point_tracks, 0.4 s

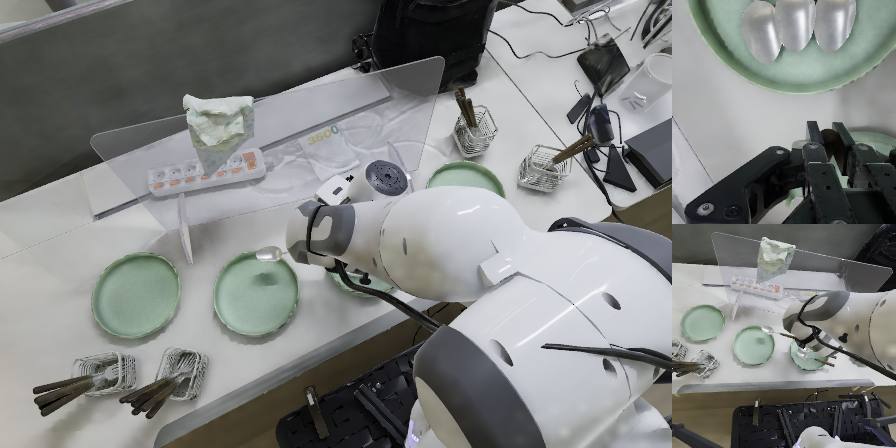R -5 52 959, -24 36 90, 3 93 -37, 15. Camera 1039, 0 -38 -92
0: (347.9, 228.3, 0.851)
1: (333.5, 239.7, 0.966)
2: (333.9, 254.6, 0.953)

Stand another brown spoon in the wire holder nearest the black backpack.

0: (378.6, 211.8, 0.833)
1: (364.9, 230.2, 0.946)
2: (365.7, 238.6, 0.938)
